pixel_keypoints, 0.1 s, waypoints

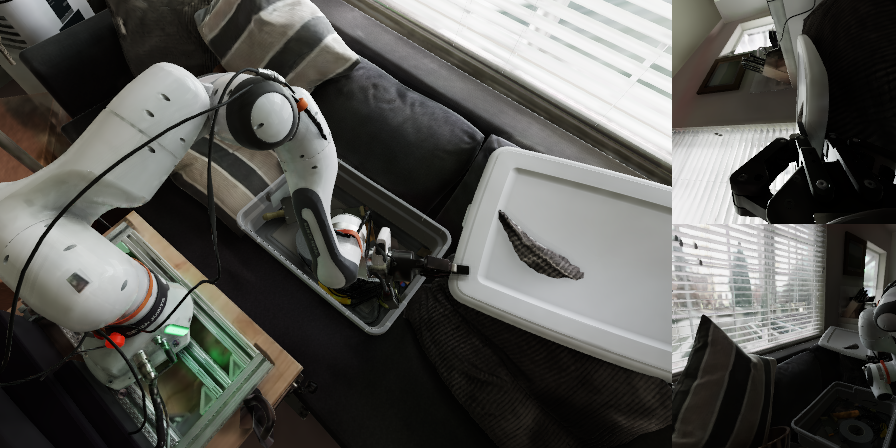R 292 109 838, 95 6 -29, 26 34 91, 17. Camera 1119, 0 -45 -89

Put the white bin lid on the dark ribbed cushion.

R573563500626565480624576520
